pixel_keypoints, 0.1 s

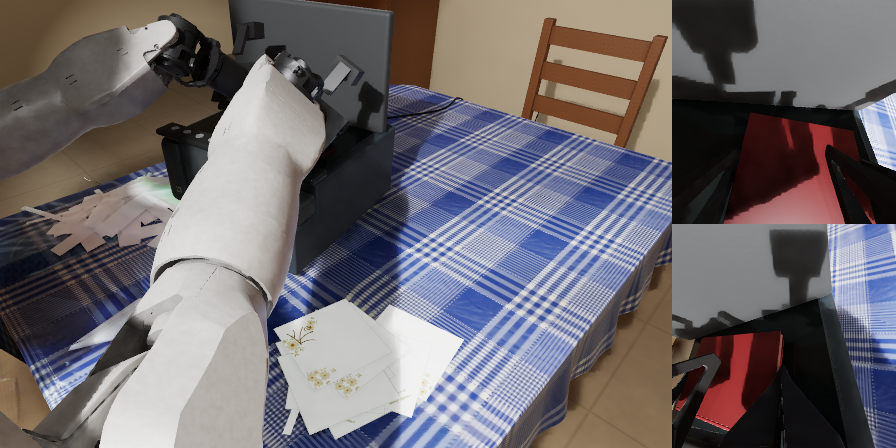R -25 -155 789, 18 5 98, 74 65 -17, 0. L -113 -215 841, 57 19 80, 79 14 -59, 90. Camera 504, 0 -82 -57

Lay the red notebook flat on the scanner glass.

R466347517478368514486379515 L389298511461342509420342507
